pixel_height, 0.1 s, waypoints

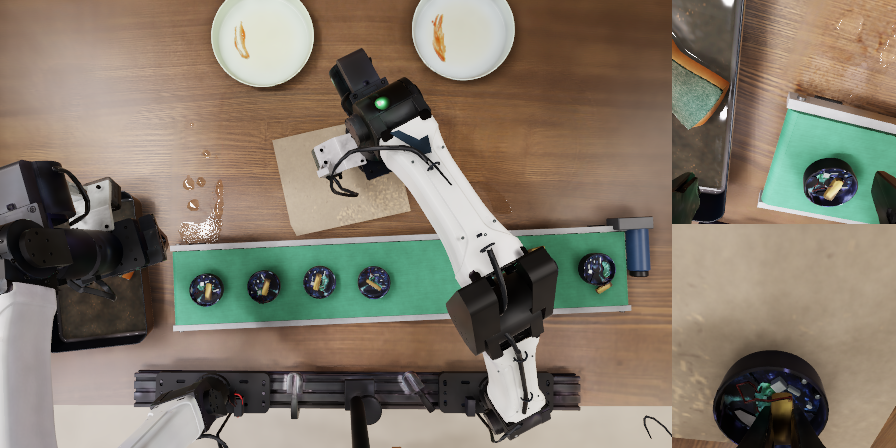R 60 716 132, 0 100 0, -36 0 93, 9. L -301 611 -32, 0 100 -1, 95 0 31, 82. Camera 749, 0 100 1, 100 0 0

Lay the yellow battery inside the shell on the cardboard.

R371156030500499500492 L137250137501501500501
